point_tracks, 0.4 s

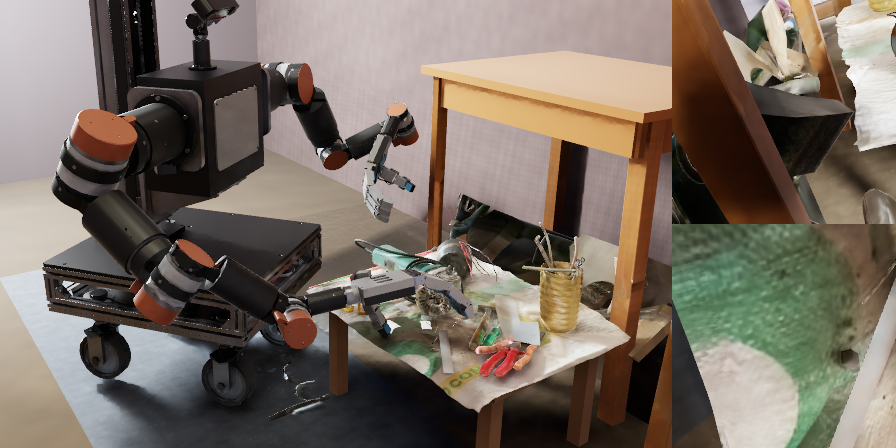R 161 229 1769, 26 93 24, -91 16 38, 135, tips -101 -37 149, -160 -196 130, -129 -211 129, -102 -232 126. L 210 -100 2402, 89 41 -17, -33 34 -88, 145, tips -104 35 147, -157 205 127, -127 222 126, -95 235 127. Camera 854, 0 -94 -34
0: (395.0, 277.4, 1.740)
1: (441.4, 322.9, 1.739)
2: (376.0, 330.3, 1.798)
3: (-0.101, -0.037, 0.149)
4: (-0.160, -0.196, 0.130)
5: (-0.129, -0.211, 0.129)
6: (-0.102, -0.232, 0.126)
10: (369.6, 175.1, 2.422)
11: (398.3, 199.6, 2.329)
12: (411.8, 182.9, 2.474)
13: (-0.104, 0.035, 0.147)
14: (-0.157, 0.205, 0.127)
15: (-0.127, 0.222, 0.126)
16: (-0.095, 0.235, 0.127)

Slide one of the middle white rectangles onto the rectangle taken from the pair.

0: (395.9, 276.0, 1.747)
1: (442.2, 321.4, 1.746)
2: (376.9, 328.9, 1.805)
3: (-0.099, -0.037, 0.149)
16: (-0.095, 0.234, 0.127)
